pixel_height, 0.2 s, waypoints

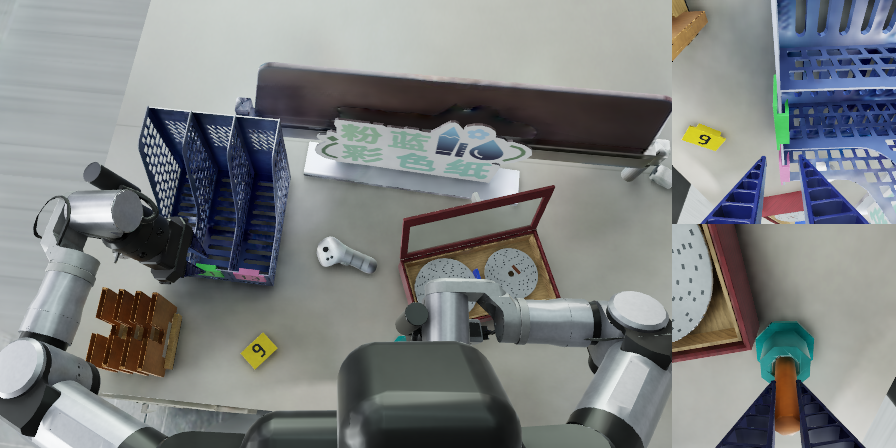R 143 1180 155, -1 100 0, 8 1 -100, 18. L -267 1123 309, 34 94 -4, 12 0 99, 28. Camera 1255, 0 94 33, 100 0 0

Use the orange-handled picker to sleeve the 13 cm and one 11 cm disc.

R412347075500500500482 L202263133500500500501
